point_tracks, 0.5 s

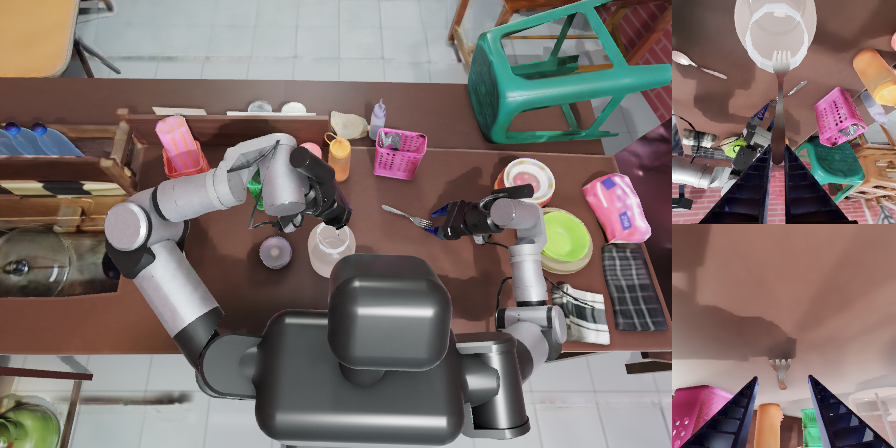R 283 -3 1195, -49 10 87, -43 84 -34, 51. L 25 -36 893, 37 18 91, -40 -85 33, 14. Camera 1144, 1 -37 -93
0: (461.1, 218.4, 1.091)
1: (434.8, 213.1, 1.207)
2: (426.4, 232.9, 1.183)
10: (326.2, 194.3, 0.783)
11: (344.0, 201.3, 0.898)
12: (350.2, 214.1, 0.887)

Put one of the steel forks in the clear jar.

0: (461.1, 218.4, 1.091)
1: (434.9, 213.0, 1.208)
2: (426.4, 233.0, 1.183)
10: (322.0, 202.8, 0.812)
11: (342.7, 210.3, 0.923)
12: (346.3, 217.6, 0.917)
